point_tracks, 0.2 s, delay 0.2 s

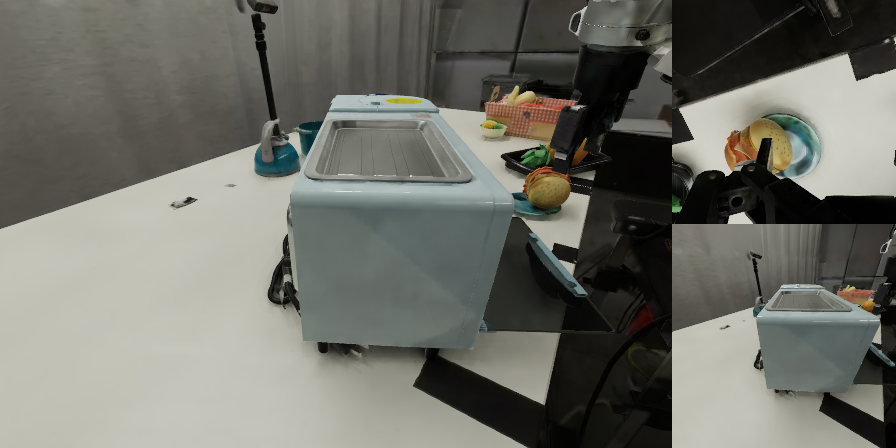R 376 -97 515, 13 79 60, -81 43 -39, 88. Camera 317, -3 -86 -51
0: (603.0, 82.1, 0.443)
1: (593.2, 150.4, 0.536)
2: (556.8, 175.1, 0.494)

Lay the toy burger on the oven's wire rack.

0: (599.6, 78.0, 0.471)
1: (601.9, 148.1, 0.549)
2: (537.6, 156.7, 0.551)
